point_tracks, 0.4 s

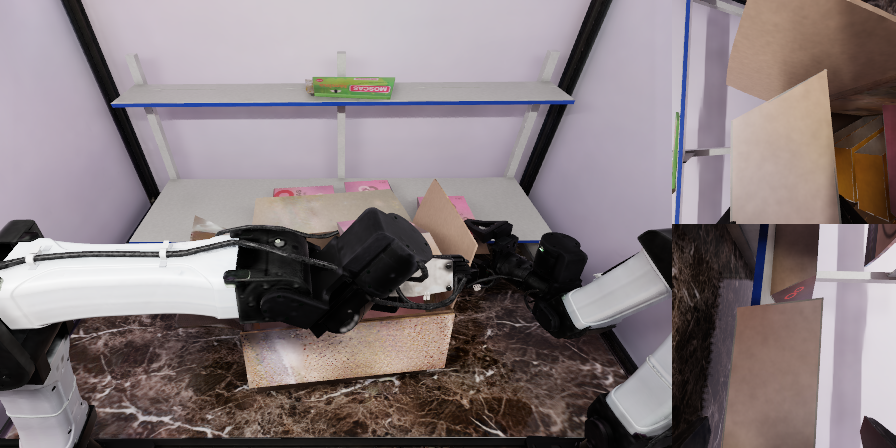R 280 38 753, -54 -44 72, -8 -82 -57, 90. L 80 41 511, 43 -20 88, 6 98 20, 46. Camera 653, -1 -76 -65
0: (518.4, 272.0, 0.667)
1: (463.9, 261.3, 0.784)
2: (470.5, 220.5, 0.722)
10: (360.9, 280.7, 0.406)
11: (392.2, 273.8, 0.518)
12: (390.9, 229.8, 0.505)

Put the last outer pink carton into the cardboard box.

0: (510.2, 267.0, 0.680)
1: (457.4, 254.5, 0.794)
2: (465.0, 216.6, 0.734)
10: (357.3, 288.3, 0.442)
11: (386.6, 283.7, 0.553)
12: (384.4, 243.8, 0.545)
